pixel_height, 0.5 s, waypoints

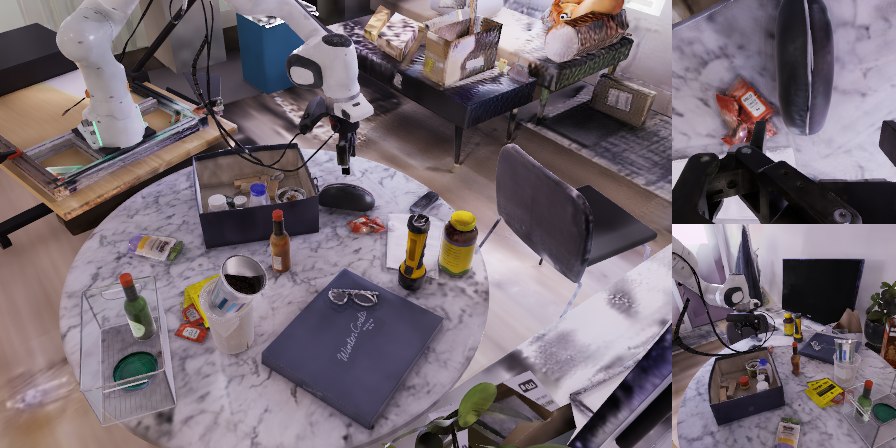R 39 825 1209, 10 99 -2, 20 0 98, 83. Camera 972, 0 65 76, 100 0 0

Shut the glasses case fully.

done
